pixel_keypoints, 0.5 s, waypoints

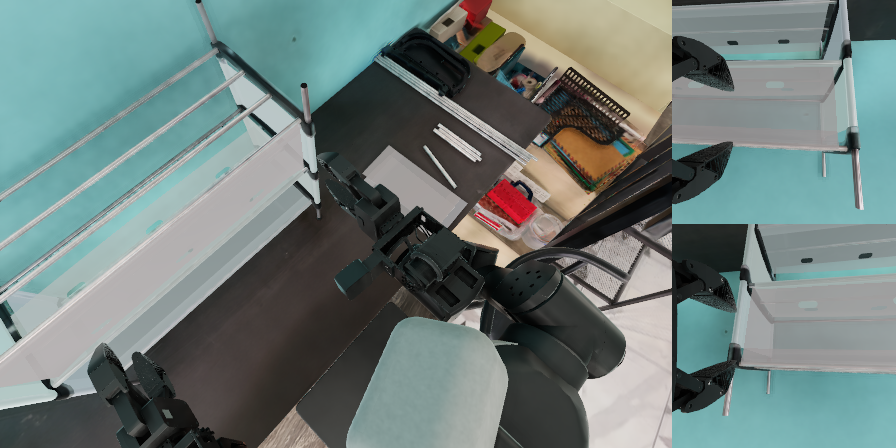R -21 -98 619, -64 -59 49, -17 -50 -85, 66. L -324 191 513, -68 -55 47, -19 -49 -85, 66. Camera 996, 0 -34 -94

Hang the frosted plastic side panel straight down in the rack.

R535477501494443504484395497 L321789501263681498307698505
